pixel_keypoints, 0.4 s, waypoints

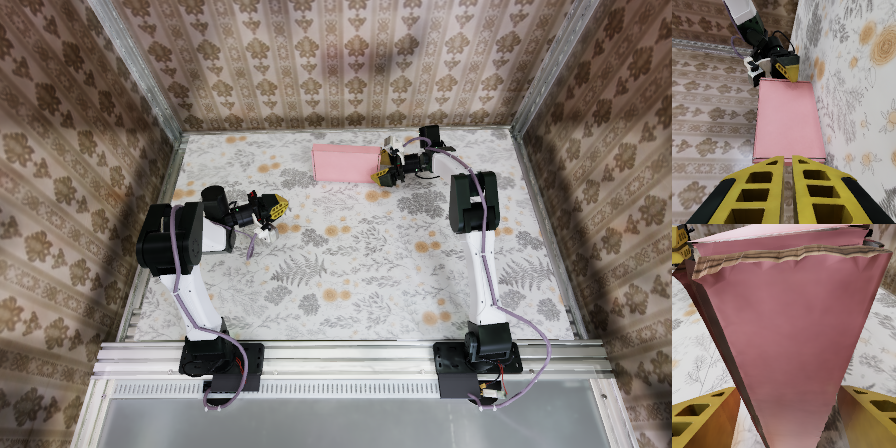R 118 -169 1129, -95 9 29, 10 -81 57, 59. L -142 -56 1008, 91 -30 29, -2 66 75, 0. Camera 946, -3 -50 -86

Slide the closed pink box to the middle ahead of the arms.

R597409488556432486556400490 L405489500449473500448466500
